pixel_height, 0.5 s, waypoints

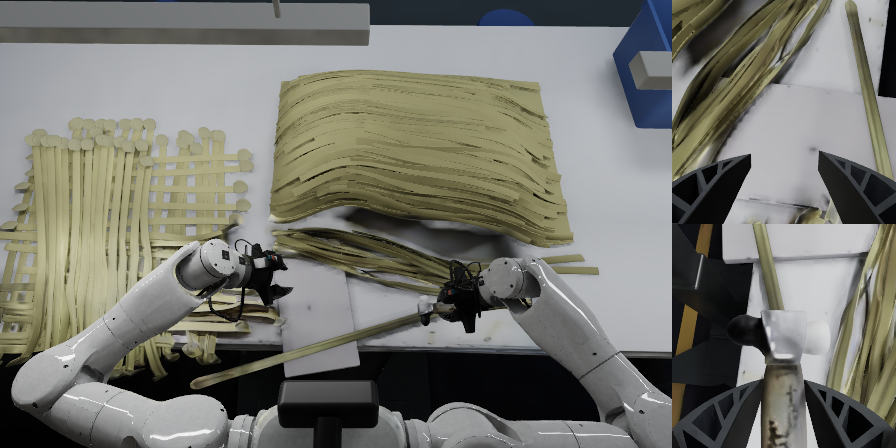R 258 1034 231, -40 92 -2, -7 -1 100, 30. L -129 1023 300, 52 84 15, 28 0 -96, 60. Camera 1200, -1 92 40, 100 1 0

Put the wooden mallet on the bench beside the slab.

R482317046499506498470 L286279177501499500501
